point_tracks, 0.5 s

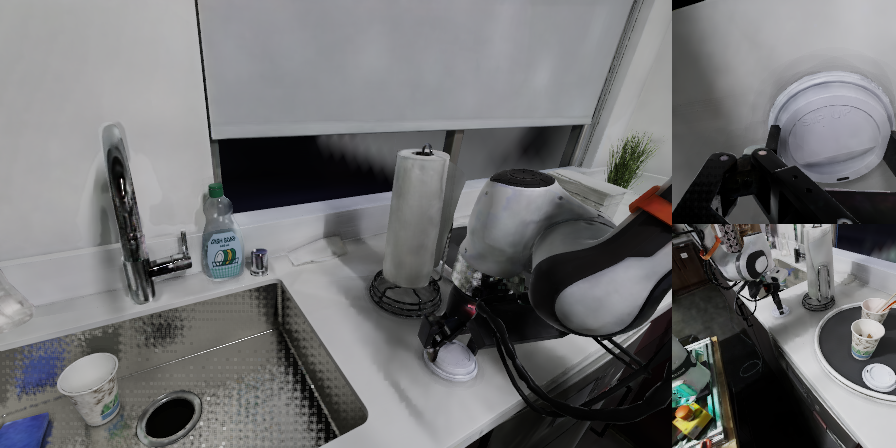R 206 232 581, -8 85 52, -98 4 -21, 76. Camera 461, 5 -91 -42
0: (470.9, 305.6, 0.518)
1: (474.9, 350.4, 0.591)
2: (426.6, 357.2, 0.571)

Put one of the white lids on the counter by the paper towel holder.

0: (467.4, 306.4, 0.521)
1: (469.1, 351.0, 0.593)
2: (425.7, 356.7, 0.576)
